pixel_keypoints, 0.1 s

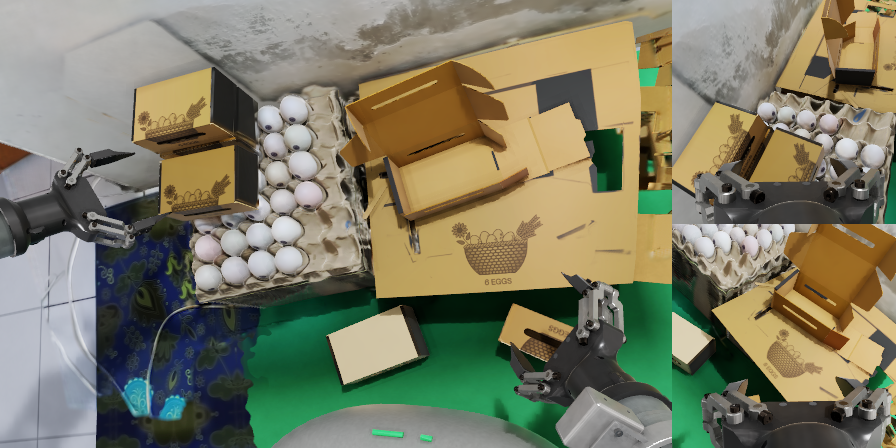R 225 96 618, -5 -34 94, 48 -83 -28, 97. L -252 -55 751, 65 -32 69, 55 82 -14, 97. Camera 974, -39 -20 -90

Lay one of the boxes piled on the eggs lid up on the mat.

R694700559633693546677564563 L239408523338445536306332523
